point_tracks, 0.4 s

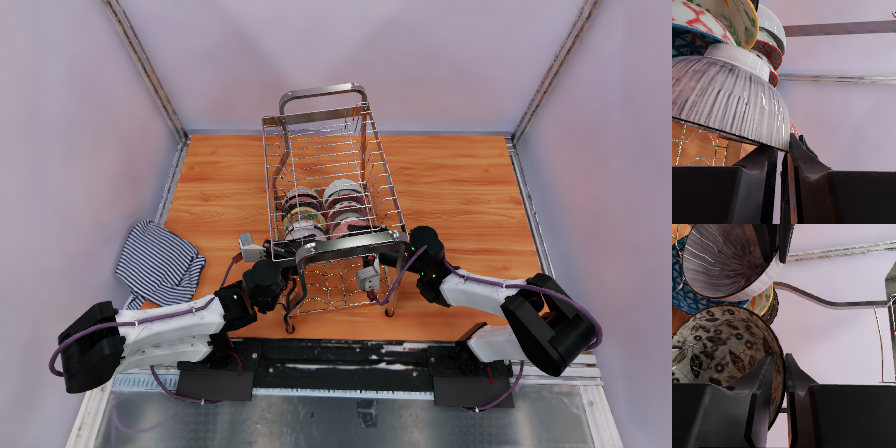R 36 18 888, -94 -23 26, -4 -66 -75, 7. L -63 35 882, 30 -74 61, 13 -60 -79, 8. Camera 961, -2 -51 -86
0: (400.3, 243.7, 0.858)
1: (351.2, 235.1, 0.898)
2: (351.0, 227.9, 0.878)
10: (291.0, 280.2, 0.809)
11: (310.1, 235.1, 0.871)
12: (309.2, 241.8, 0.893)

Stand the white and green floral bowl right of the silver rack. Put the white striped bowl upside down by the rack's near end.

0: (400.3, 245.7, 0.870)
1: (351.4, 234.0, 0.899)
2: (353.1, 226.6, 0.891)
10: (277.9, 285.9, 0.790)
11: (304.2, 242.9, 0.855)
12: (303.9, 247.9, 0.870)
